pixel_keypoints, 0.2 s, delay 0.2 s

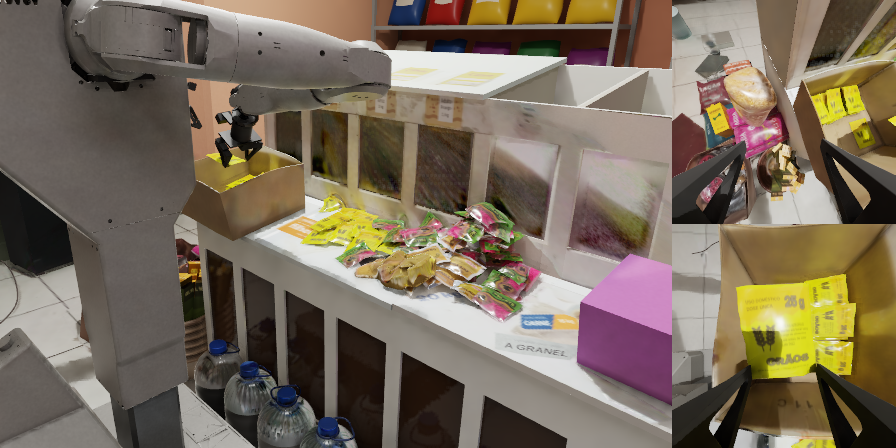R -290 -186 1524, -27 67 70, 76 -30 58, 74. L -471 -334 1763, 68 57 45, 38 25 -89, 89. Camera 534, 0 -94 -34

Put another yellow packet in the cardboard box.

R400381528383434529409424522 L332316499363354496359350502
